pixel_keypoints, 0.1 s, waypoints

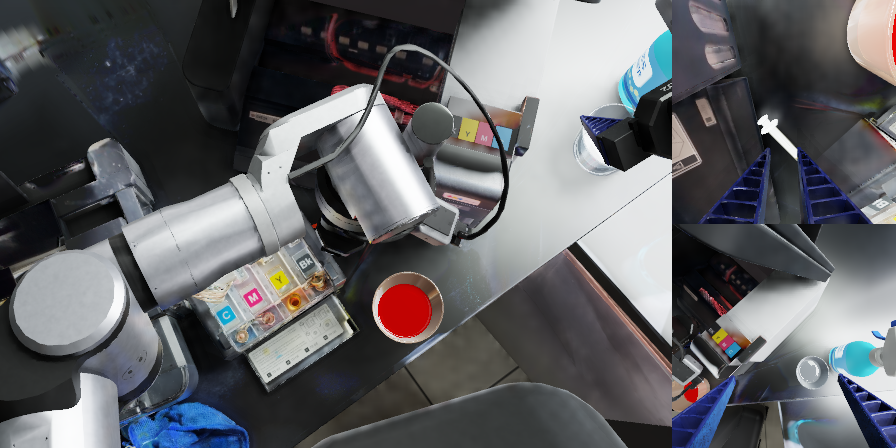R 269 -119 700, -29 -30 91, 86 -51 11, 103. L 12 -12 924, -2 16 99, -34 93 -16, 28. Camera 929, 0 -20 -98

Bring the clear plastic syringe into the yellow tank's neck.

L515459511504513510517464509
